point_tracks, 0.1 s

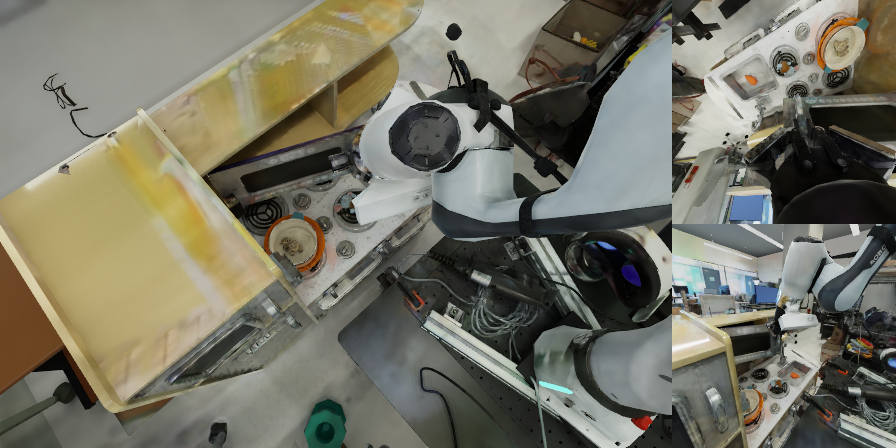R 43 -131 703, -14 -12 98, -95 29 -10, 19. Camera 973, 0 -33 -95
0: (372.7, 151.6, 0.584)
1: (367.6, 153.9, 0.704)
2: (348.5, 159.3, 0.701)

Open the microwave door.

0: (376.7, 185.5, 0.560)
1: (370.3, 186.2, 0.680)
2: (359.8, 187.9, 0.679)
